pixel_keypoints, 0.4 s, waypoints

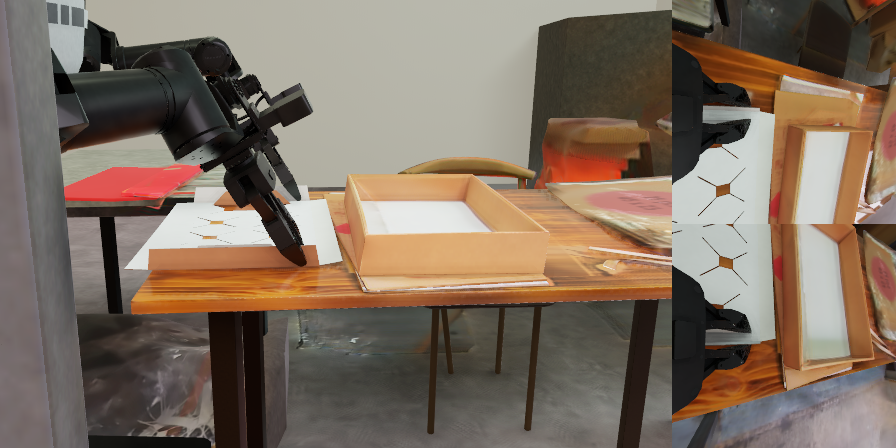R -53 47 924, 49 80 34, 6 36 -93, 21. L -85 -63 1355, 51 85 15, 8 13 -99, 22. Camera 292, 0 -97 -25

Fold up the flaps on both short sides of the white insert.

R422444508465541492466552497 L432385493461457505462453498
